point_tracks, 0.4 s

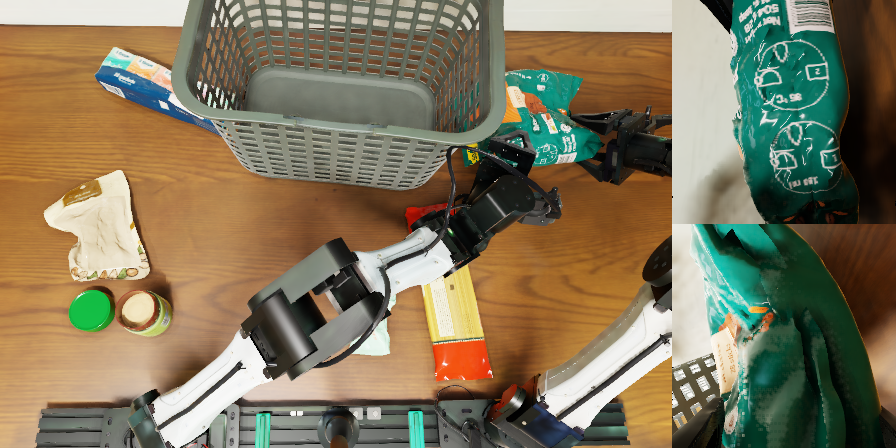R 415 -148 797, -62 -34 71, 21 80 56, 66. L 288 -103 768, 52 -65 55, -1 64 77, 107. Camera 788, 3 -33 -94
0: (654.7, 154.1, 0.712)
1: (579.6, 114.5, 0.773)
2: (575.4, 160.0, 0.822)
10: (485.1, 207.2, 0.701)
11: (499.2, 188.6, 0.816)
12: (522.4, 131.0, 0.719)

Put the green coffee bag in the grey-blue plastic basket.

0: (654.7, 154.1, 0.712)
1: (578.7, 124.6, 0.783)
2: (576.3, 150.8, 0.811)
10: (499.9, 182.0, 0.730)
11: (509.4, 169.8, 0.848)
12: (529.6, 109.2, 0.755)
